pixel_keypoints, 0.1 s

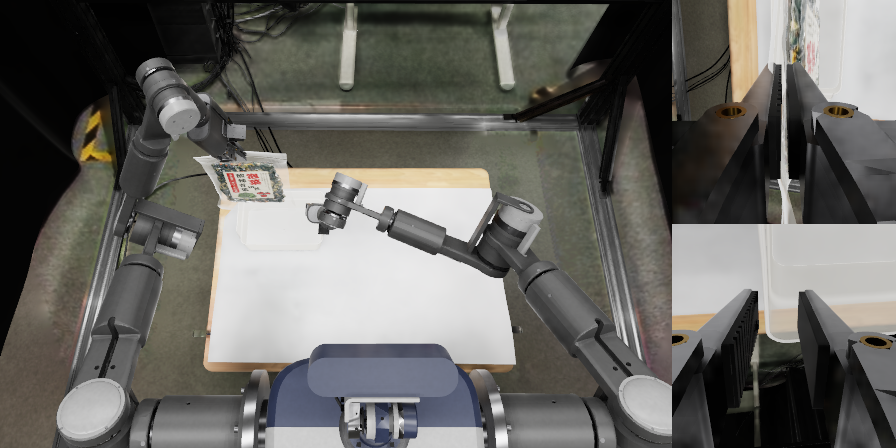R -37 -40 1368, -9 -10 99, -100 -4 -9, 21. L -201 -144 1093, 19 22 96, 0 97 -23, 2. Camera 1350, -1 -42 -91

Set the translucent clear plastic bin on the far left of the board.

R494482498500478498481477498 L385371503407409503408398502
